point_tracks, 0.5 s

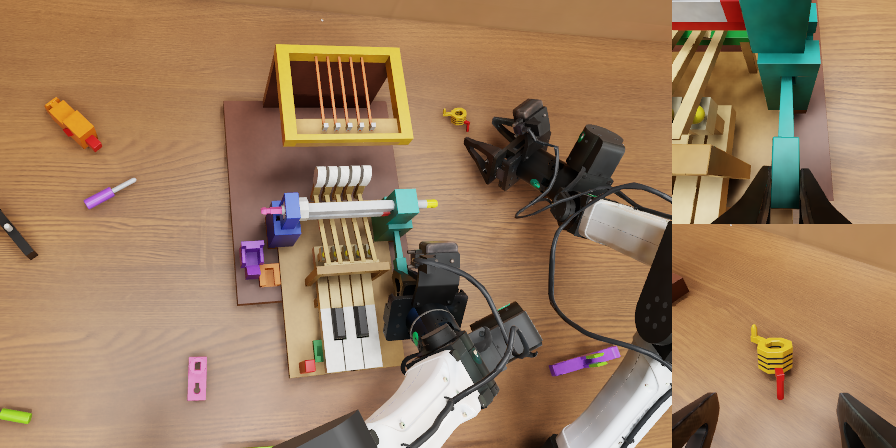R 246 -148 985, -65 -56 51, 75 -56 35, 66. L 95 75 824, -23 -49 84, 97 -3 25, 15. Camera 860, 23 -28 -93
0: (544.6, 172.3, 0.924)
1: (466.9, 148.0, 0.970)
2: (501.6, 121.7, 1.000)
10: (436.7, 334.0, 0.724)
11: (416.1, 277.1, 0.828)
12: (392.6, 278.5, 0.820)

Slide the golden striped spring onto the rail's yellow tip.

0: (544.7, 172.3, 0.924)
1: (466.9, 148.0, 0.970)
2: (501.9, 121.6, 1.000)
10: (436.1, 323.1, 0.726)
11: (411.0, 267.7, 0.829)
12: (397.5, 268.5, 0.824)
